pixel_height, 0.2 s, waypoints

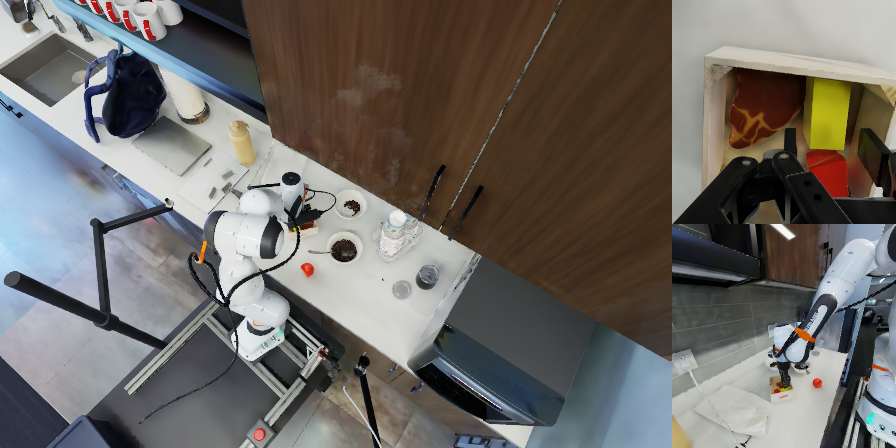R -173 1527 790, -3 100 0, -92 -3 -39, 43. Camera 1602, 0 89 45, 100 0 0

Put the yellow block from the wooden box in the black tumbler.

R296224068500501497499
